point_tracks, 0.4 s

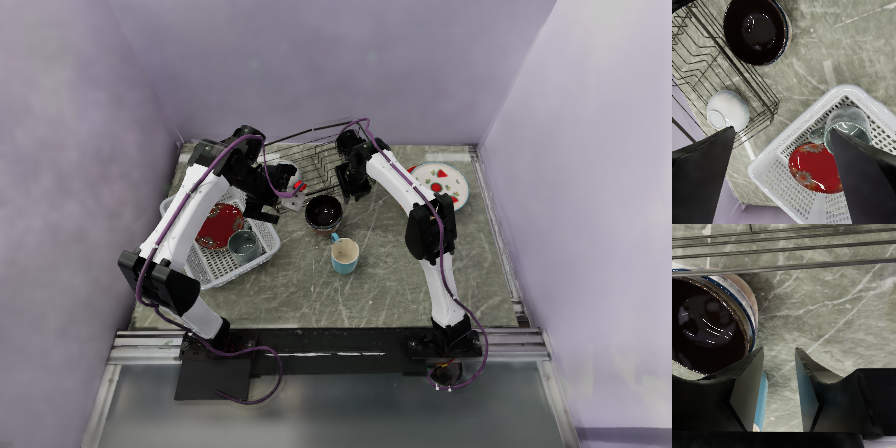R 46 -80 1033, -18 24 95, 94 -23 24, 32. L -152 -60 846, 49 31 81, -30 94 -18, 91. Camera 969, 1 -51 -86
0: (360.5, 184.4, 0.918)
1: (343.1, 199.9, 1.027)
2: (358.6, 196.4, 1.039)
10: (242.4, 180.8, 0.748)
11: (268.9, 220.8, 0.836)
12: (283.6, 180.7, 0.855)

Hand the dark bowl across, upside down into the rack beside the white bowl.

0: (358.7, 182.0, 0.896)
1: (338.2, 195.8, 1.003)
2: (354.0, 192.5, 1.018)
10: (239.7, 191.1, 0.730)
11: (269.0, 233.1, 0.809)
12: (293.6, 194.5, 0.805)
